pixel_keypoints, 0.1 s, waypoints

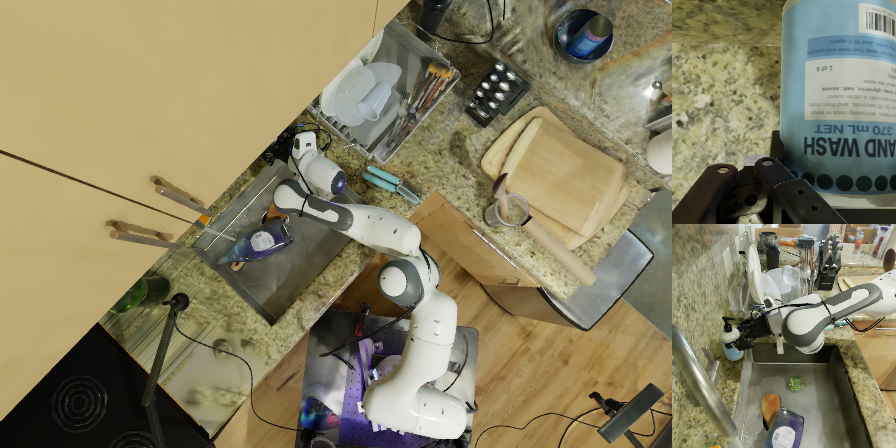R -234 -289 1307, -71 -51 49, -63 77 -10, 65. Camera 1504, -1 -13 -99

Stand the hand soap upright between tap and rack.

R453391499439350500419387498
